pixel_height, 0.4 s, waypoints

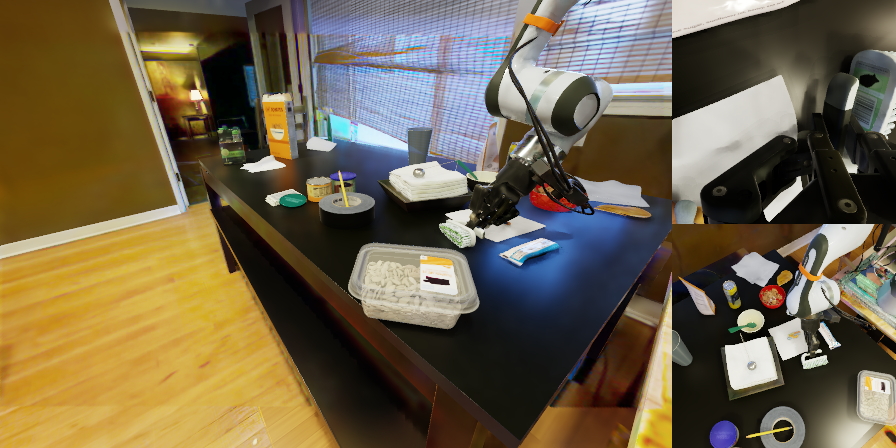R 307 307 559, -56 82 -8, -81 -57 -15, 18. Camera 330, -2 45 89, 100 5 0

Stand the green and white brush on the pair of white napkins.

R479207077499500501482
